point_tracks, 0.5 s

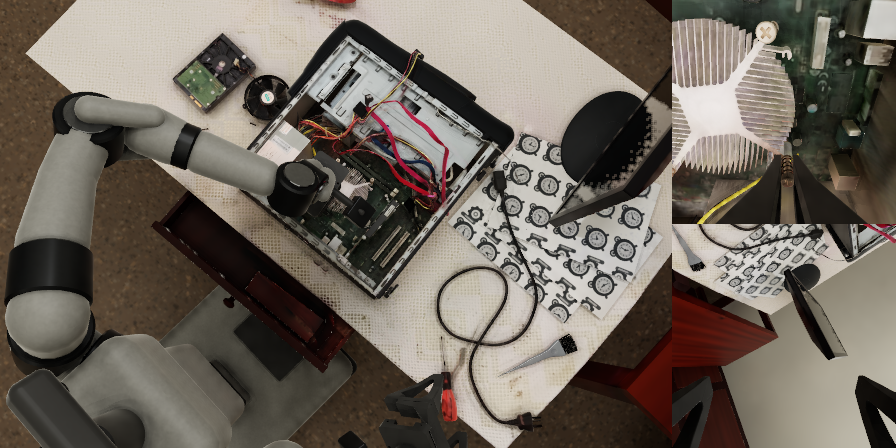R 140 235 720, 54 -45 71, -38 -88 -27, 89. L -33 -55 1074, -2 18 98, -58 80 -16, 7. Camera 1128, 0 -15 -99
0: (403.9, 484.2, 0.634)
1: (461.0, 444.1, 0.735)
2: (432.5, 375.3, 0.705)
10: (317.7, 178.6, 0.956)
11: (314.3, 200.7, 1.072)
12: (322.6, 189.3, 1.076)

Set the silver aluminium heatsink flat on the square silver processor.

10: (318.6, 179.0, 0.957)
11: (316.9, 198.6, 1.074)
12: (323.2, 190.2, 1.076)
